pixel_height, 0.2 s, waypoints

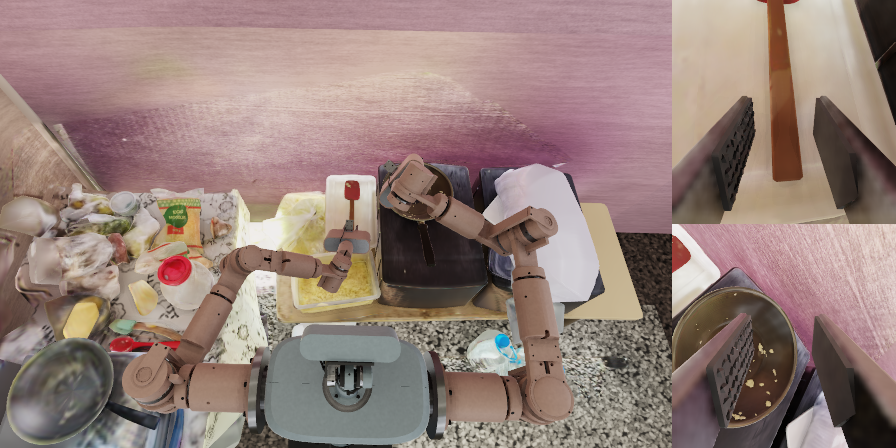R 204 1006 736, 18 64 75, 59 -68 44, 34. L 55 1316 693, 12 70 70, 99 -6 -10, 35. Camera 1506, 0 88 48, 100 0 0

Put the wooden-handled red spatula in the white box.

R403170495499500499499 L352230177501501500501
